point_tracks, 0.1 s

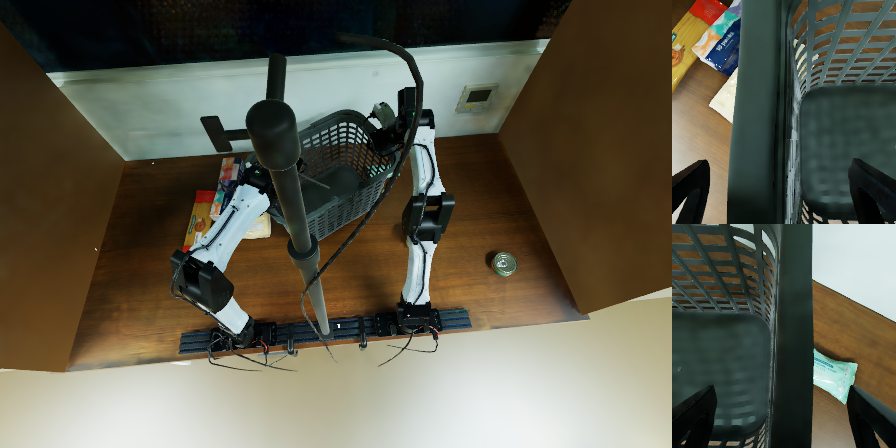R 141 -272 998, -35 -6 94, 82 -50 27, 81. L -203 -75 906, -33 -2 94, 83 -49 28, 82. Camera 1014, -1 -47 -88
0: (399.6, 132.2, 0.886)
1: (367.2, 147.0, 0.984)
2: (391.6, 133.7, 1.012)
10: (272.5, 195.5, 0.793)
11: (282.2, 190.6, 0.920)
12: (251.5, 206.5, 0.892)

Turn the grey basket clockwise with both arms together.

0: (399.1, 133.6, 0.894)
1: (367.6, 148.3, 0.994)
2: (392.0, 135.9, 1.021)
10: (269.5, 196.9, 0.789)
11: (280.1, 191.9, 0.916)
12: (249.5, 207.7, 0.889)
